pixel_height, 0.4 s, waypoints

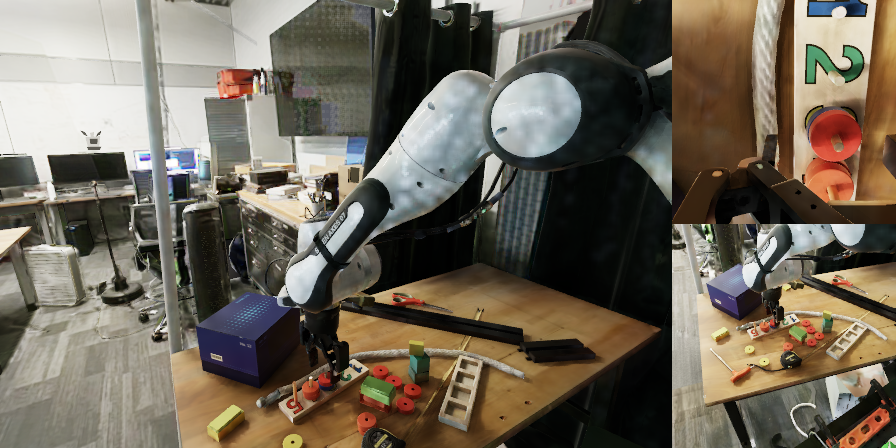R -42 507 647, 1 100 -1, 64 -1 -77, 69. Camera 551, -1 26 97, 100 3 0

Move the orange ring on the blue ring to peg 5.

R328376037501500500499
